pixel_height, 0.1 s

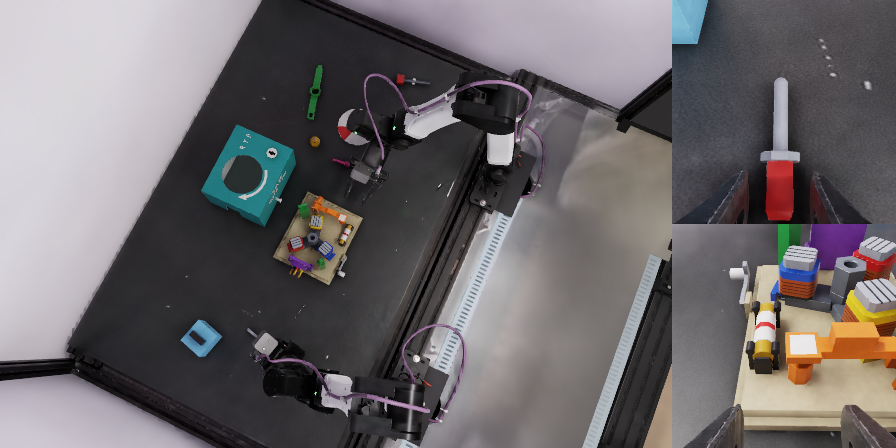R 55 1307 363, -42 37 -83, -90 -3 44, 40. L -164 1353 4, -61 62 50, 64 0 77, 26. Camera 1369, 0 98 22, 100 0 0

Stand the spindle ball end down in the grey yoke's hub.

R356197061500500500499 L266345016500500500495
